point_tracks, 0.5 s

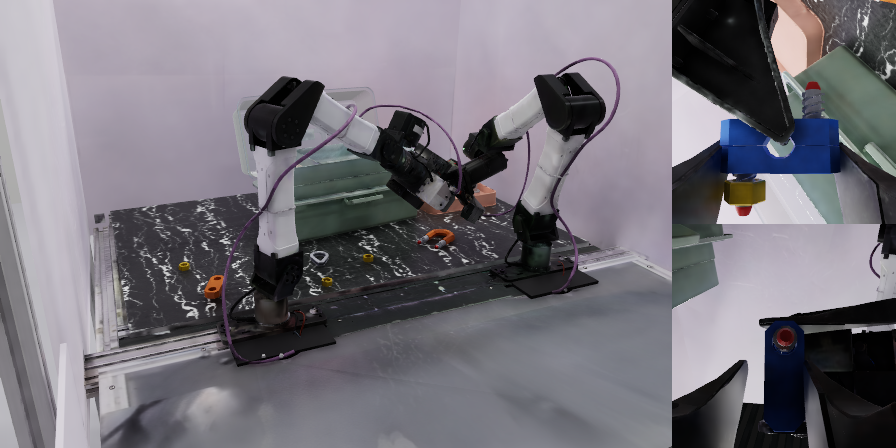R 214 -101 1370, -89 45 -9, 26 34 -90, 39. L 196 -111 1355, 55 24 80, -58 80 15, 70. Camera 583, 0 -93 -37
0: (470.4, 158.9, 1.381)
1: (421.5, 177.8, 1.396)
2: (431.5, 184.6, 1.343)
10: (395.9, 159.4, 1.259)
11: (408.4, 192.1, 1.362)
12: (431.3, 160.7, 1.348)

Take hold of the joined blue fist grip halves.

0: (485.8, 156.0, 1.390)
1: (439.2, 178.2, 1.393)
2: (454.3, 188.4, 1.348)
10: (395.1, 158.9, 1.260)
11: (412.6, 184.1, 1.360)
12: (424.8, 167.2, 1.353)
